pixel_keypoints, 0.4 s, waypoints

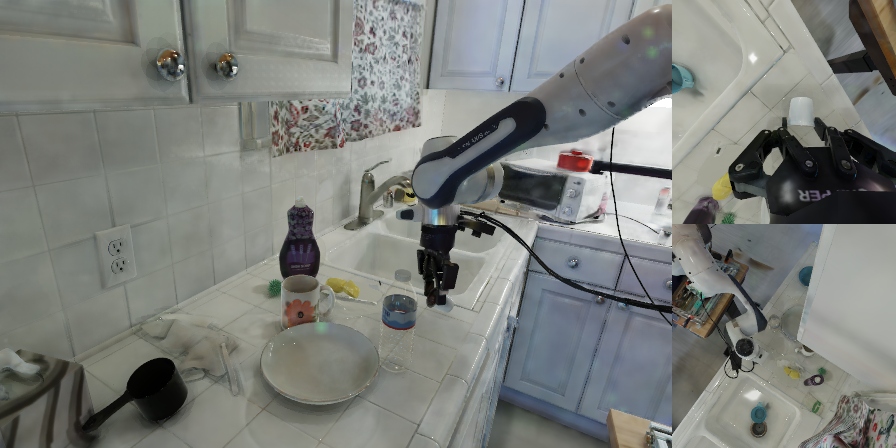R 221 161 883, -1 98 20, 26 19 -95, 50. Camera 509, 3 -94 -34

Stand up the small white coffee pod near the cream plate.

R624525504598595470606603514
